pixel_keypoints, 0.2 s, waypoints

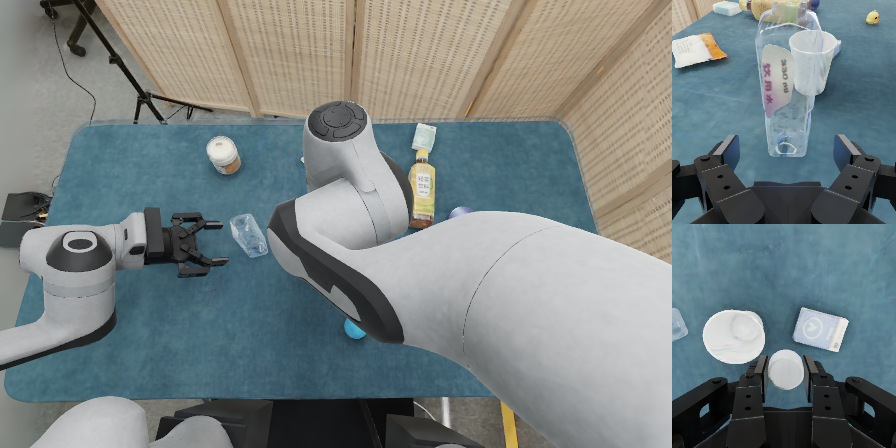R -3 4 719, -1 38 93, 100 3 0, 27. L -255 42 800, 81 -1 58, 27 90 -36, 75. Camera 843, 1 -37 -93

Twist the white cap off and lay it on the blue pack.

R520491615512521600521523598 L327532500390560498383498501
